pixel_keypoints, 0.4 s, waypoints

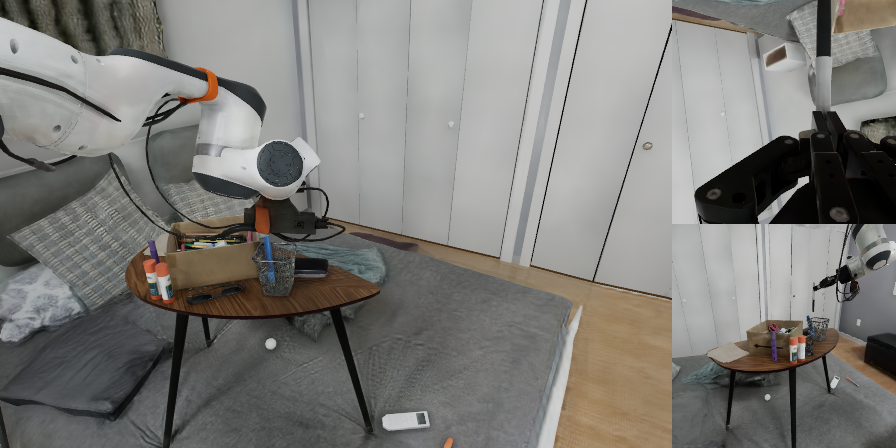R -144 -82 935, -17 3 99, -98 -4 -17, 7. Camera 567, -2 -91 -41

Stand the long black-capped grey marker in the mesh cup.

R447441499450448498441447500
